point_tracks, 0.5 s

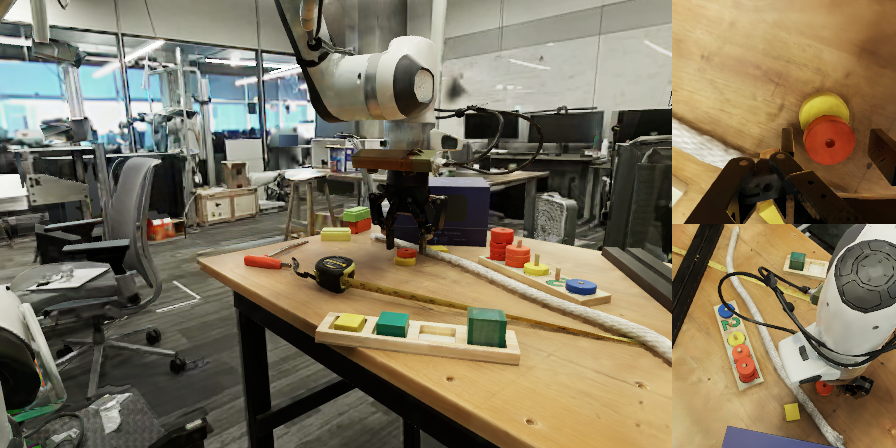R 126 41 769, 1 98 19, -85 -9 52, 55. Camera 233, -2 -98 -21
0: (407.8, 180.1, 0.746)
1: (426.1, 249.8, 0.750)
2: (387.1, 244.7, 0.788)

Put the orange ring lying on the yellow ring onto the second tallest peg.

0: (408.1, 182.7, 0.748)
1: (415.9, 250.4, 0.764)
2: (398.1, 248.0, 0.782)
